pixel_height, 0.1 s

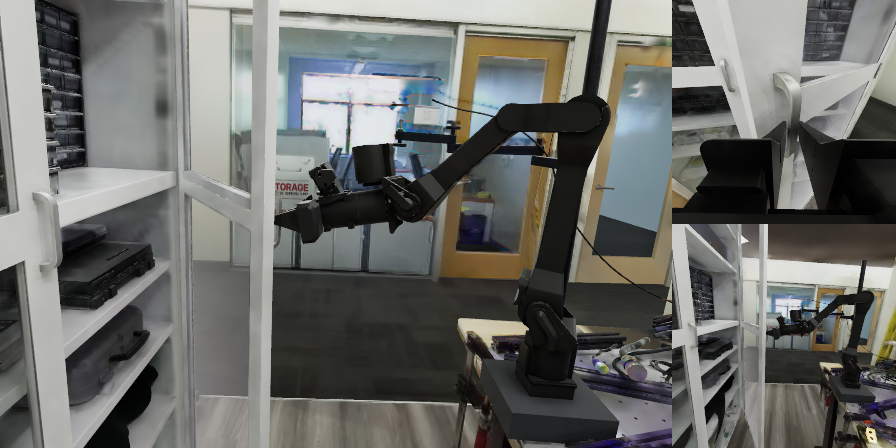R -93 156 727, -97 20 14, 15 1 99, 10. Camera 353, 1 21 98, 100 -5 0

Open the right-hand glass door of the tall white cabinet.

R292218196501501500490
